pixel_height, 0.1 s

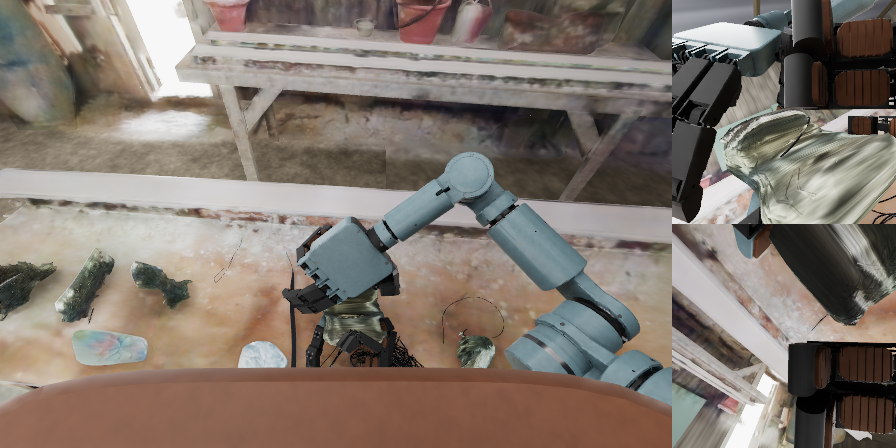R 11 513 331, 5 58 82, 96 -25 12, 143, tips -78 -44 123, -125 -203 93, -99 -215 88, -14 -82 62, 6 -92 53. L 31 579 242, -2 -27 96, 100 -2 2, 90, tips -81 61 117, -95 166 113, -65 166 113, -12 82 60, 8 92 52. Base. Head 0 50. Camera 679, 0 77 64, 100 0 0

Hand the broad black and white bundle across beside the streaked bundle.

R341263167497500501502t500500500i500501501m500500501r500500500l500500500 L352322100500500500451t499500500i500500500r500500500l500500499 B500500500
